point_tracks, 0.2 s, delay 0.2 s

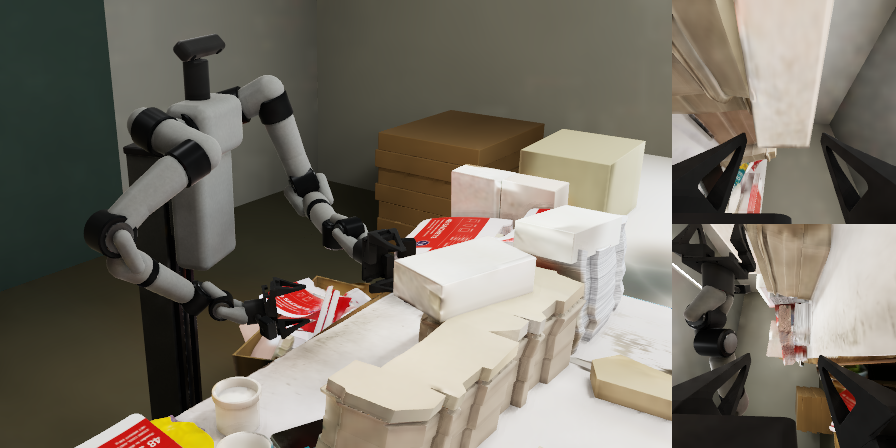R -77 188 1796, 98 -14 12, 9 93 37, 86. L 132 95 1595, 55 28 -79, 0 -94 -34, 90. Camera 881, 0 -94 -34
0: (251.9, 312.1, 1.782)
1: (300.8, 283.9, 1.776)
2: (305.4, 324.3, 1.815)
10: (366.3, 251.9, 1.690)
11: (400.4, 245.2, 1.576)
12: (399.0, 293.9, 1.613)

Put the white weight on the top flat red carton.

0: (252.0, 312.2, 1.782)
1: (300.8, 283.7, 1.776)
2: (305.5, 324.5, 1.816)
10: (373.1, 253.6, 1.670)
11: (407.9, 246.6, 1.556)
12: (406.5, 296.1, 1.593)
